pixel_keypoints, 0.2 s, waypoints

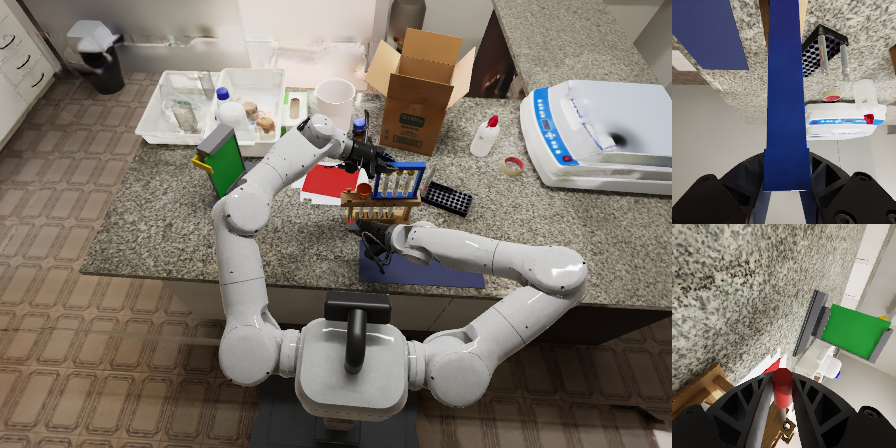R 49 8 1110, -72 -15 68, -57 -44 -70, 13. L 176 -171 1053, 88 24 40, -1 -84 54, 20. Camera 1079, 1 -54 -84

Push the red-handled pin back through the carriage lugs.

R546509502517502497514498505 L525397507558414503559422513
